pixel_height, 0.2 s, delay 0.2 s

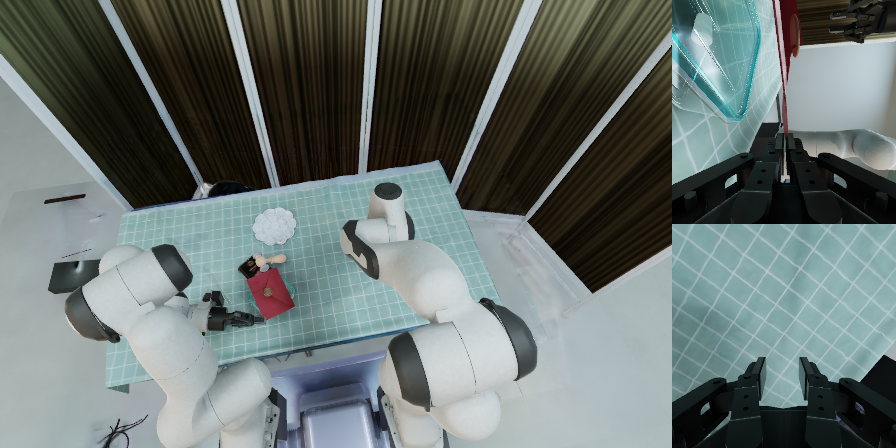R 121 1016 538, 0 100 -1, 72 -1 -70, 30. L -260 1116 350, 99 14 0, 14 -99 -6, 2. Camera 1216, -1 84 54, 100 1 0

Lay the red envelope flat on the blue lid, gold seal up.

R377253200 L261321092500500500498
